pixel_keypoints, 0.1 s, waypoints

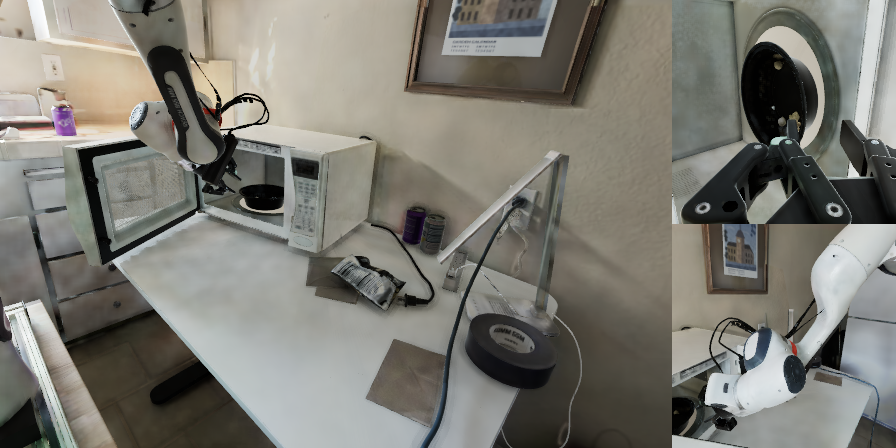R -317 -123 1022, 34 33 88, -36 91 -21, 41. Camera 461, 8 -93 -37

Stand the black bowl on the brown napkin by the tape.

R376420527403435525397456528
